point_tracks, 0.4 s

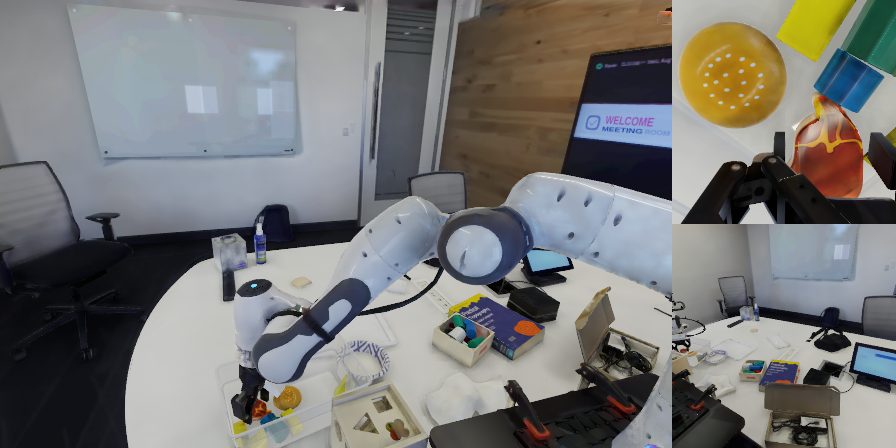R -191 446 789, -6 93 37, -40 32 -86, 64. Camera 720, 3 -93 -36
0: (255.4, 370.8, 0.744)
1: (267.0, 395.3, 0.824)
2: (245.7, 423.1, 0.753)

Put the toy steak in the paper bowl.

0: (255.0, 372.0, 0.744)
1: (266.8, 396.4, 0.825)
2: (245.5, 424.3, 0.753)
